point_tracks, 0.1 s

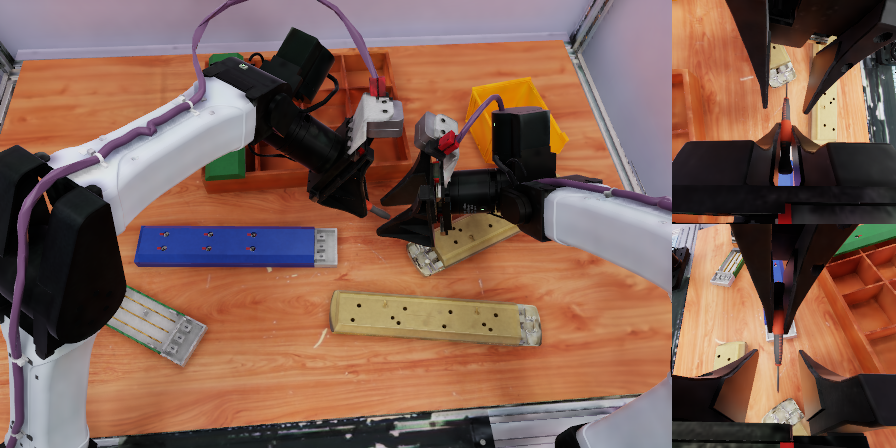R 71 -16 670, -96 4 27, 13 -80 58, 49. L 37 -29 661, 78 45 43, -2 71 -70, 13. Camera 697, 2 -46 -89
0: (475.7, 208.8, 0.638)
1: (384.8, 233.0, 0.649)
2: (388.1, 193.9, 0.690)
10: (291.7, 159.2, 0.609)
11: (363.3, 211.7, 0.649)
12: (362.9, 195.3, 0.672)

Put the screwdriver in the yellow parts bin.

0: (473.2, 209.5, 0.639)
1: (382.3, 233.1, 0.652)
2: (386.6, 193.6, 0.693)
10: (291.7, 159.2, 0.609)
11: (363.0, 208.3, 0.654)
12: (362.8, 198.4, 0.668)
